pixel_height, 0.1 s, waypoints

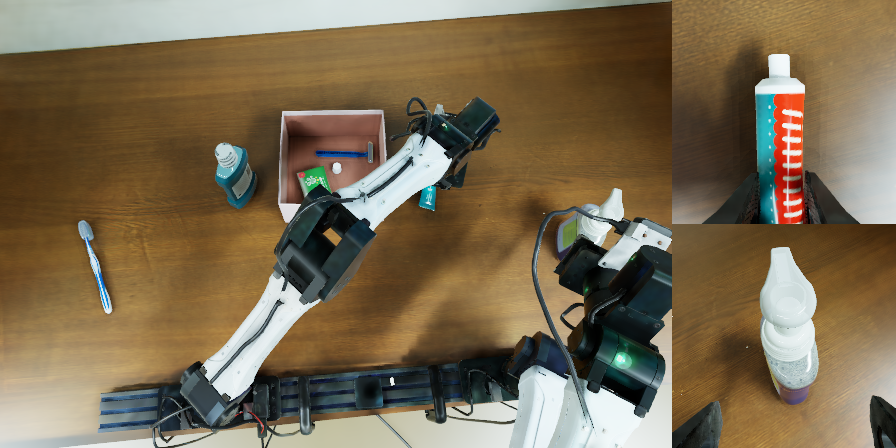R 388 699 201, 37 62 69, 88 0 -47, 69. L 172 844 407, 6 94 32, 98 1 -21, 20. Camera 865, -1 94 33, 100 1 0

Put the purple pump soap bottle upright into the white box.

R601252167500500500501 L430174015500500500493
